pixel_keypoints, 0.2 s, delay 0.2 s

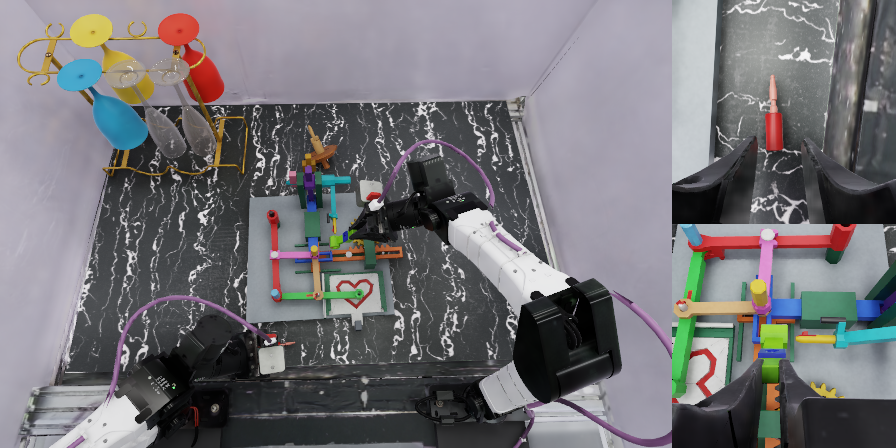R 36 17 745, -92 20 33, -7 -92 38, 12. L -140 261 747, 71 10 70, 14 95 -27, 33. Camera 839, 1 -37 -93

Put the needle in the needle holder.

R574494500518519503517506497 L383696522436700525434666525
